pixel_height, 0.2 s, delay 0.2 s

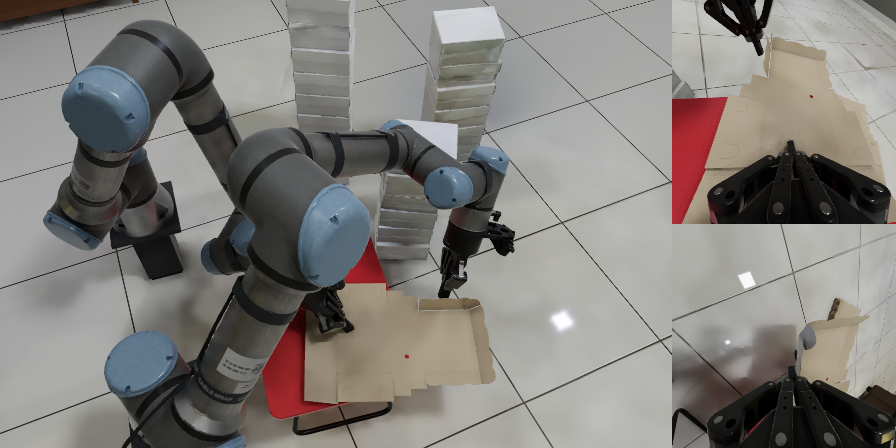R 229 1057 612, -20 87 -45, 2 -45 -89, 1. L 20 1071 540, 58 79 -20, 1 -26 -97, 0. Camera 1088, 0 80 60, 100 0 0

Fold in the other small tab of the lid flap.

R441295036500500500499 L347327015500500501499
